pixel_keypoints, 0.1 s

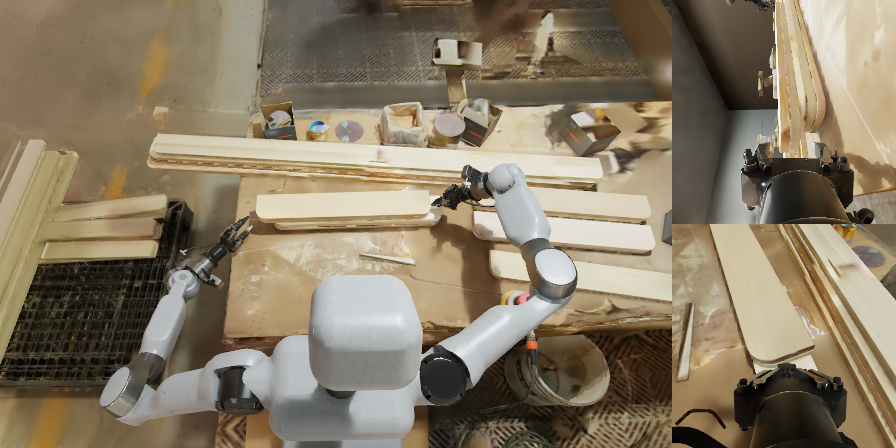R 341 -68 1362, -53 22 82, 33 -84 43, 0. L -303 -3 1331, 61 -67 42, -3 51 86, 66. Camera 1254, -1 -47 -88

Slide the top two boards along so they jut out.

R621458500594475500596468500 L389534500416507497411490503
